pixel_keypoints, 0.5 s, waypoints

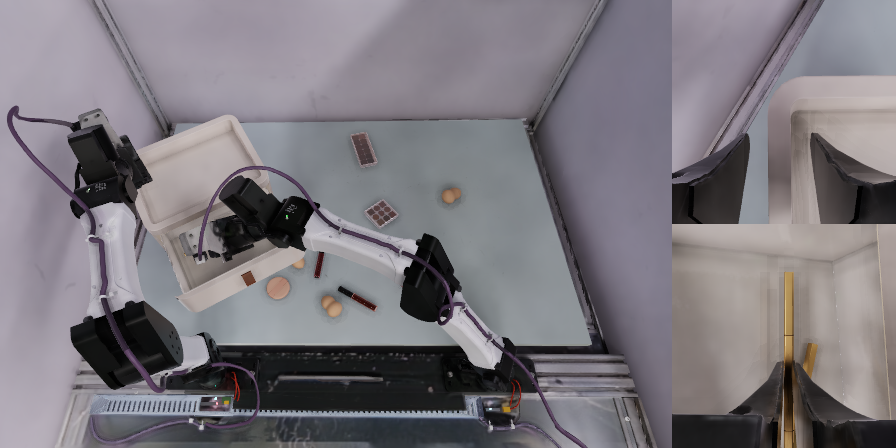R -251 39 861, -82 30 49, -35 -93 -3, 6. L -446 -105 866, -41 -38 83, 87 -44 23, 44. Camera 949, -2 -51 -86

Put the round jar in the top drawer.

R428494473388532475381506474 L291453500306418499279435501
